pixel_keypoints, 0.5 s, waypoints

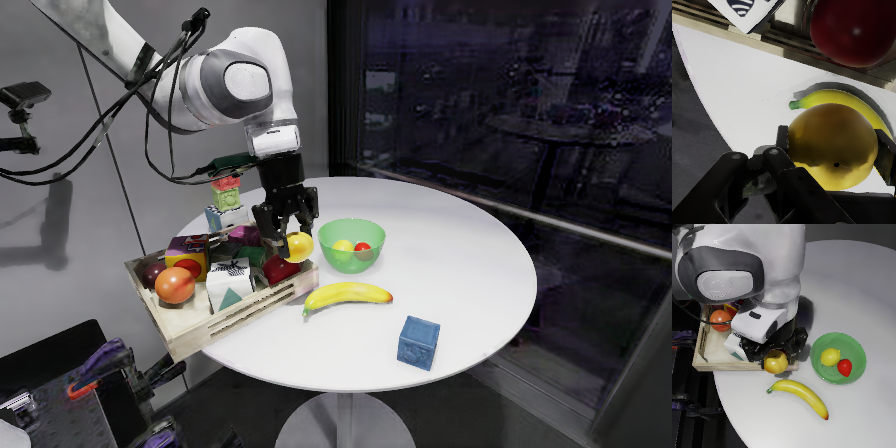R -72 41 607, 14 95 28, 57 -31 76, 57. Camera 457, -1 -88 -47

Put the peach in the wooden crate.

R319457383332570432347541427
